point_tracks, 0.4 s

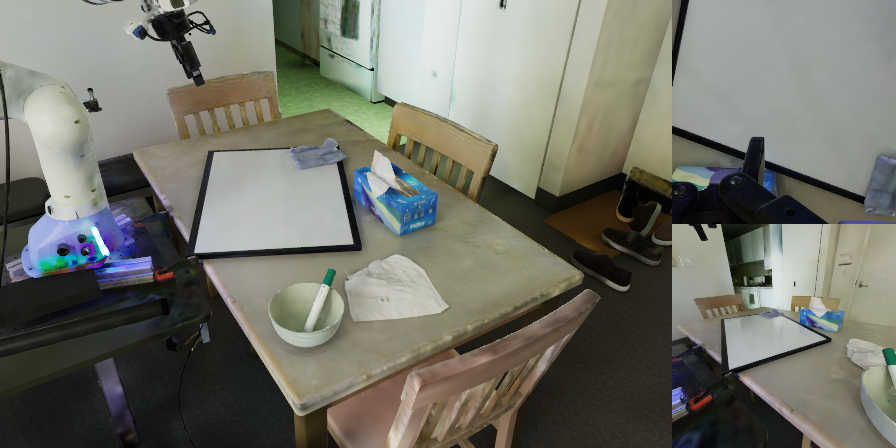R -336 -342 1339, 26 80 54, -43 -40 81, 88. Camera 822, 0 -84 -55
0: (175.8, 32.5, 1.275)
1: (201.6, 86.4, 1.295)
2: (191.3, 77.6, 1.383)

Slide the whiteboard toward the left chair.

0: (187.5, 22.5, 1.288)
1: (208.3, 77.9, 1.309)
2: (202.3, 66.8, 1.398)
